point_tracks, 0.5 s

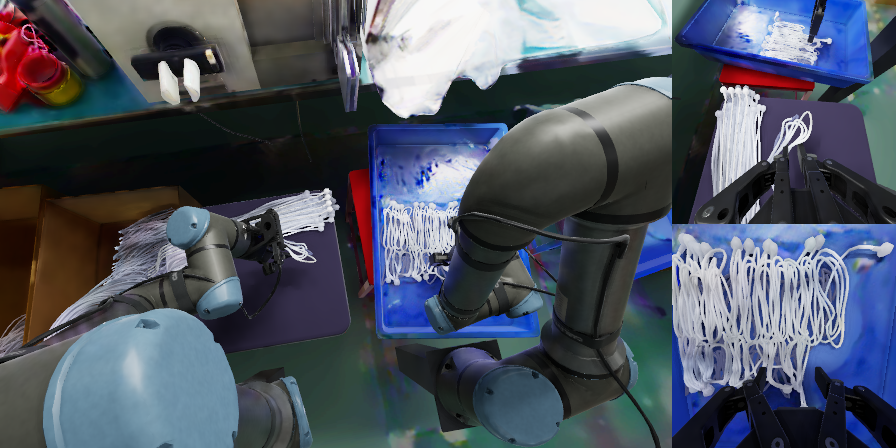R 319 111 1005, 0 27 96, 100 0 0, 74. L -128 69 890, 45 21 87, 24 91 -34, 17. Camera 752, 0 -27 -96
0: (464.7, 256.0, 0.889)
1: (433.1, 263.8, 1.005)
2: (466.6, 263.7, 1.005)
10: (253.3, 243.8, 0.786)
11: (286.0, 258.7, 0.884)
12: (283.1, 244.7, 0.897)

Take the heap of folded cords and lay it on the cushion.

0: (464.7, 256.0, 0.889)
1: (433.2, 263.8, 1.005)
2: (466.5, 263.8, 1.005)
10: (211.1, 278.2, 0.825)
11: (251.6, 286.5, 0.916)
12: (250.8, 278.8, 0.923)
